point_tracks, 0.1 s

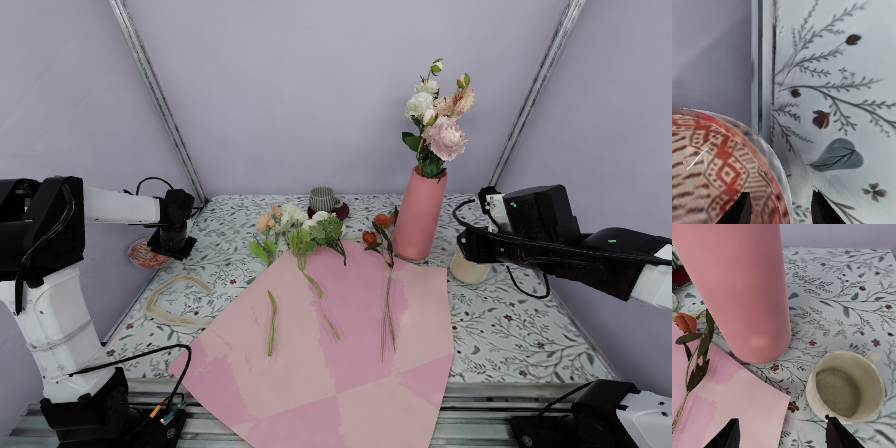R 302 35 547, -7 -6 100, 100 -4 7, 52. L -495 92 746, -50 48 72, 86 39 33, 36. Camera 579, -1 -77 -64
0: (515.1, 248.1, 0.428)
1: (456.6, 240.5, 0.545)
2: (487.9, 239.0, 0.550)
10: (173.4, 236.9, 0.660)
11: (182.4, 257.5, 0.756)
12: (162.4, 251.0, 0.737)

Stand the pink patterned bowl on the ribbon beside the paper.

0: (503.3, 235.3, 0.458)
1: (454.7, 239.8, 0.578)
2: (486.9, 242.0, 0.574)
10: (173.5, 236.7, 0.660)
11: (182.1, 257.4, 0.756)
12: (162.4, 251.0, 0.737)
